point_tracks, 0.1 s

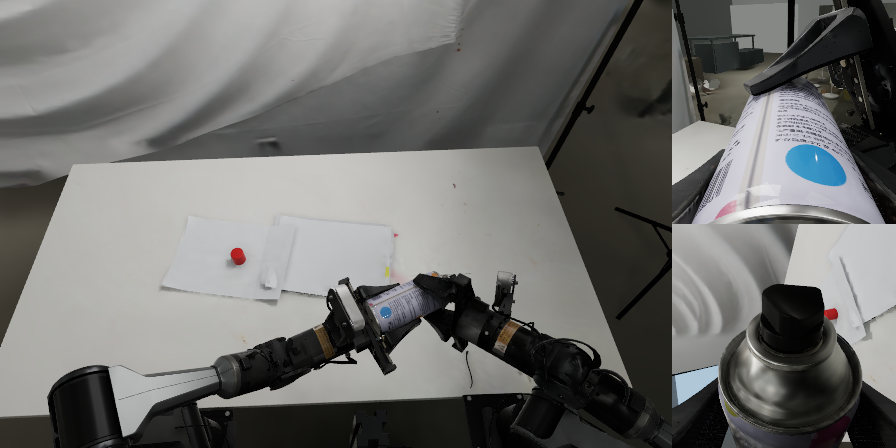R 146 118 688, -71 -35 61, 17 75 63, 61. L 110 136 686, 90 -35 25, 43 76 -49, 61. Camera 943, -1 -54 -84
0: (491.7, 331.8, 0.615)
1: (423.0, 278.6, 0.663)
2: (424.9, 310.0, 0.714)
10: (337.1, 336.6, 0.656)
11: (415.2, 327.8, 0.666)
12: (390.4, 286.0, 0.706)

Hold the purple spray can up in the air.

0: (491.3, 332.3, 0.615)
1: (422.6, 286.7, 0.673)
2: (423.6, 304.6, 0.702)
10: (337.8, 335.6, 0.655)
11: (409.4, 315.6, 0.675)
12: (397.0, 295.0, 0.695)
